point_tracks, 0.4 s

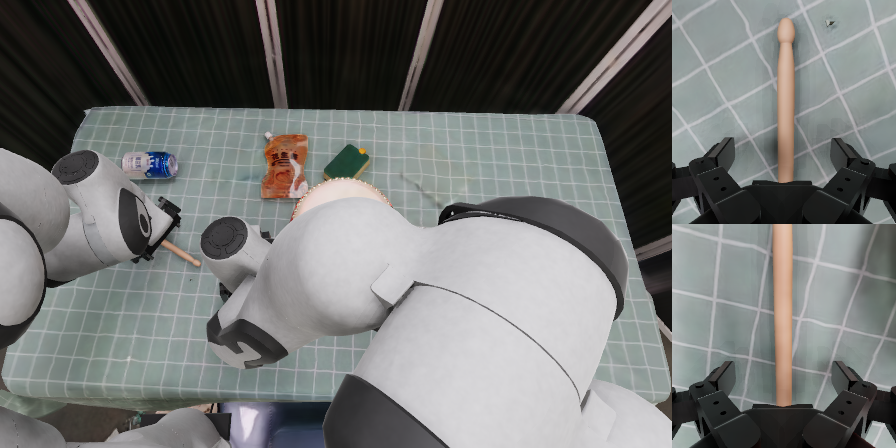R -160 155 837, -1 42 91, 99 -15 8, 85. L -396 36 881, -1 38 93, -52 79 -33, 85. Camera 856, 1 -37 -93
0: (252.0, 279.4, 0.728)
1: (238.4, 299.3, 0.833)
2: (286.6, 291.3, 0.841)
10: (138.6, 219.6, 0.770)
11: (147.2, 258.7, 0.864)
12: (177.7, 221.7, 0.899)

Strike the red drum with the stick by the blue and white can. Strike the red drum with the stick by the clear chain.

0: (252.3, 279.7, 0.726)
1: (248.5, 297.9, 0.833)
2: (277.2, 293.1, 0.838)
10: (138.0, 219.7, 0.768)
11: (153.4, 250.8, 0.869)
12: (171.1, 229.3, 0.889)
